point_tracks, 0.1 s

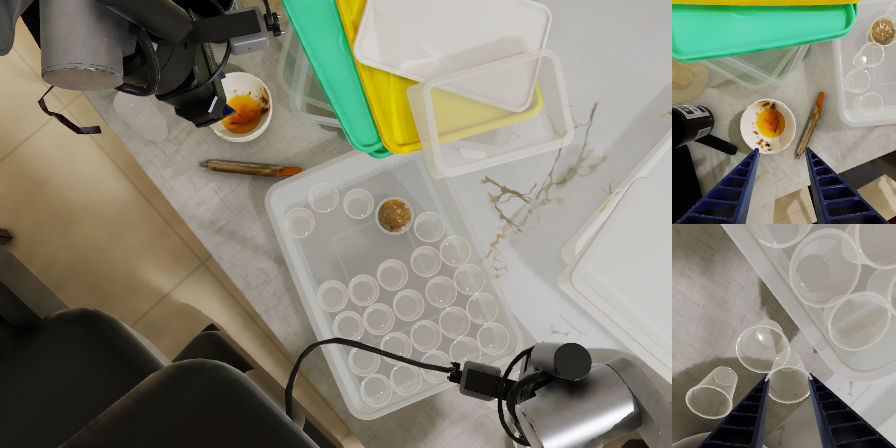R 265 224 903, 0 15 99, 21 -97 15, 40. L -140 -167 821, 32 5 94, 29 94 -15, 48. Camera 965, 0 -15 -99
0: (554.5, 393.2, 0.785)
1: (522.3, 405.9, 0.899)
2: (529.7, 362.7, 0.908)
10: (172.7, 66.6, 0.708)
11: (233.1, 117.4, 0.816)
12: (218.7, 68.6, 0.826)

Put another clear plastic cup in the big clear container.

0: (559.5, 394.6, 0.768)
1: (526.2, 406.5, 0.882)
2: (533.3, 364.1, 0.891)
10: (172.6, 66.4, 0.708)
11: (232.8, 117.1, 0.816)
12: (218.7, 68.9, 0.826)
